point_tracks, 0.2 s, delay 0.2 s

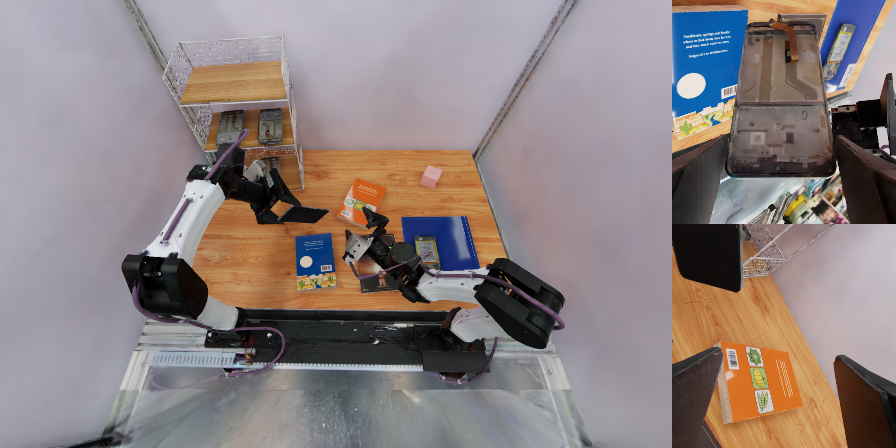R 60 -5 784, -67 -65 35, 51 -75 -42, 84. L -138 -37 760, 65 15 75, 67 -57 -47, 76. Camera 864, -1 -51 -86
0: (386.6, 250.0, 0.742)
1: (347.3, 235.0, 0.806)
2: (366.2, 208.5, 0.762)
10: (250.5, 202.2, 0.670)
11: (297.9, 200.7, 0.738)
12: (278.1, 220.6, 0.783)

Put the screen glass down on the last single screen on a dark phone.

0: (388.0, 254.2, 0.757)
1: (350.1, 241.5, 0.830)
2: (367.1, 214.6, 0.789)
10: (249.6, 202.1, 0.630)
11: (291.0, 193.7, 0.721)
12: (270.1, 206.5, 0.756)
